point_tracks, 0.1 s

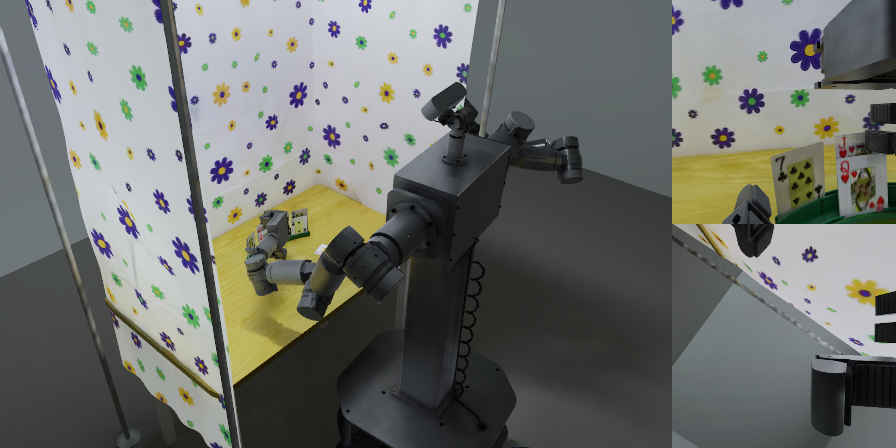R 329 -393 2096, -75 -4 65, 27 89 37, 124, tips -60 -29 152, -103 -169 146, -78 -190 142, -6 -90 64. L -270 33 2007, -89 18 43, 16 -75 64, 121, tips -61 50 146, -90 184 128, -69 211 123, -11 105 33. Camera 1280, 0 -83 -56
0: (458.9, 110.3, 2.017)
1: (424.3, 93.5, 2.069)
2: (433.1, 132.2, 2.122)
3: (-0.060, -0.029, 0.152)
4: (-0.103, -0.169, 0.146)
5: (-0.078, -0.190, 0.142)
6: (-0.006, -0.090, 0.064)
10: (286.6, 227.4, 1.955)
11: (261.5, 218.1, 2.052)
12: (251.4, 249.9, 1.962)
13: (-0.061, 0.050, 0.146)
14: (-0.090, 0.184, 0.128)
15: (-0.069, 0.211, 0.123)
16: (-0.011, 0.105, 0.033)

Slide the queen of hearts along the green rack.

0: (458.9, 110.3, 2.017)
1: (424.3, 93.4, 2.069)
2: (433.1, 132.2, 2.123)
3: (-0.060, -0.028, 0.152)
5: (-0.079, -0.190, 0.142)
10: (286.6, 227.4, 1.955)
11: (261.7, 217.8, 2.053)
12: (251.3, 250.3, 1.960)
13: (-0.060, 0.050, 0.146)
14: (-0.089, 0.183, 0.129)
16: (-0.011, 0.105, 0.032)
